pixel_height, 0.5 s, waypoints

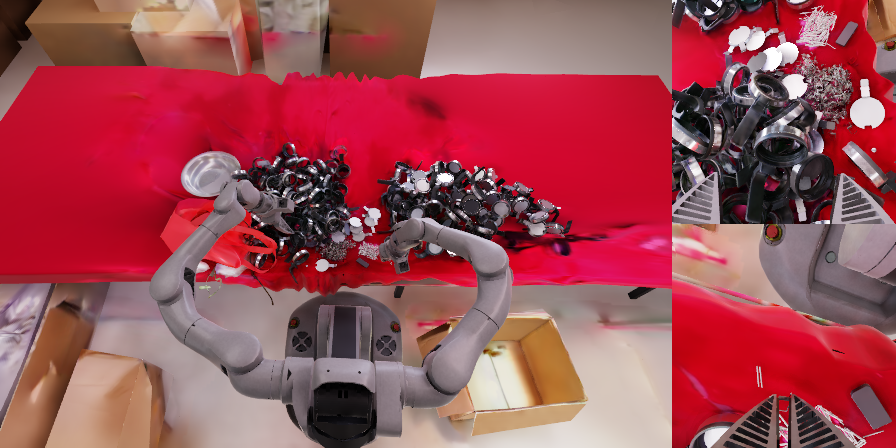R 198 1380 697, -7 97 25, -96 0 -29, 8. L -175 1210 780, 37 89 28, -5 32 -95, 92. Camera 1425, 0 85 53, 100 0 0

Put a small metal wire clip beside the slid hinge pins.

R389259048500496500497 L292219215500500500501
